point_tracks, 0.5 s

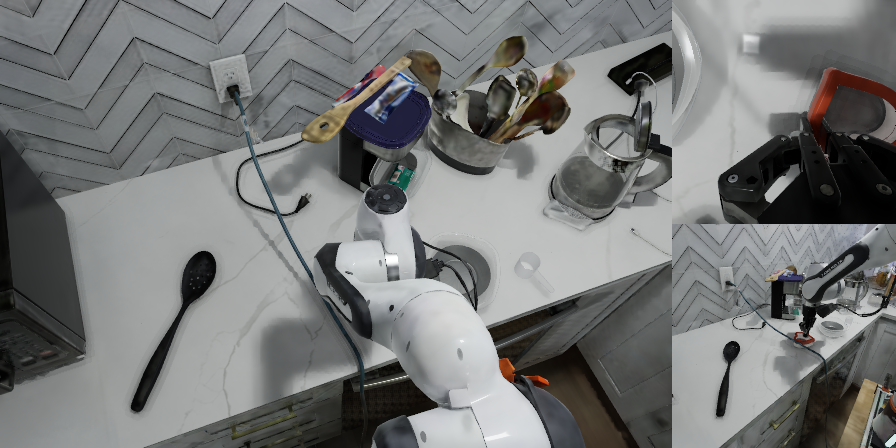R 74 127 1204, -1 51 86, -90 36 -22, 13. Camera 1138, 0 -50 -87
0: (373.9, 257.5, 1.100)
1: (377.1, 279.7, 1.207)
2: (363.4, 285.7, 1.200)

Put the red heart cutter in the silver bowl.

0: (425.4, 226.5, 1.043)
1: (421.4, 254.0, 1.149)
2: (412.9, 257.7, 1.144)
